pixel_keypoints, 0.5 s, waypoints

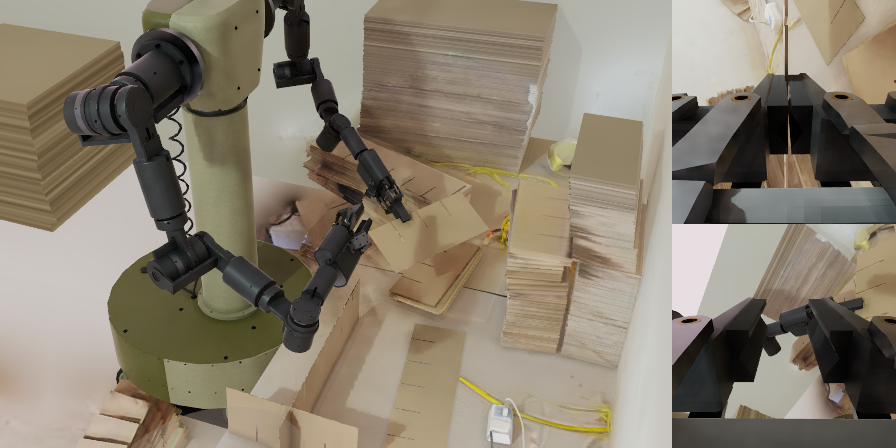R 57 -16 1792, 34 -53 77, 46 81 36, 27. L 176 -16 2078, 48 78 -40, -17 53 83, 1. Camera 1388, 0 -83 -56

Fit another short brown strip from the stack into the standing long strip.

R508534500520475499531504501 L546419488551467467549462471
